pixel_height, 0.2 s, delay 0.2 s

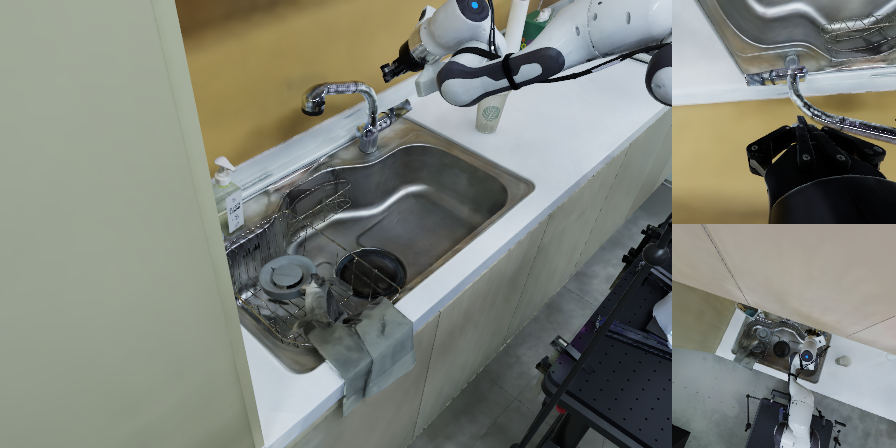R 131 645 1233, -40 73 56, -81 0 -58, 0. Camera 1169, 0 68 73, 100 0 0

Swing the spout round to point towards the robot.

R355066585497480496499
